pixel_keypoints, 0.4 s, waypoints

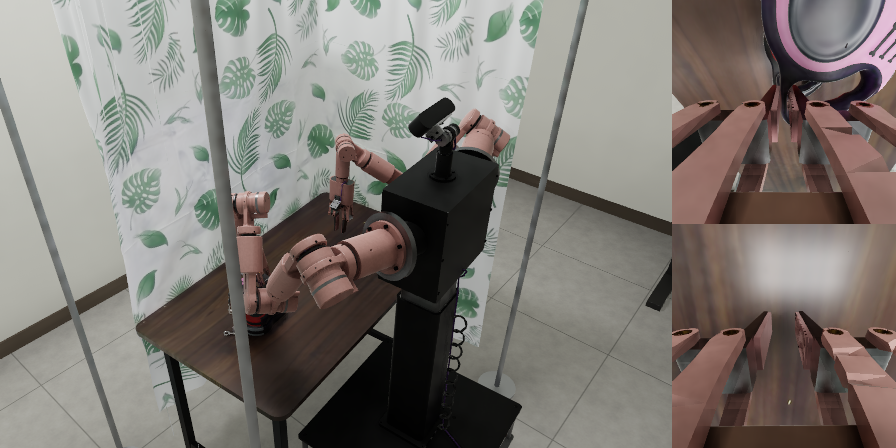R 15 12 2105, -3 85 52, -84 -30 44, 22. L -212 186 1754, 16 73 67, -69 -40 61, 7. Camera 1295, 0 -83 -56

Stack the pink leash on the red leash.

R505461500510509499498501501 L424559508431598506436602509
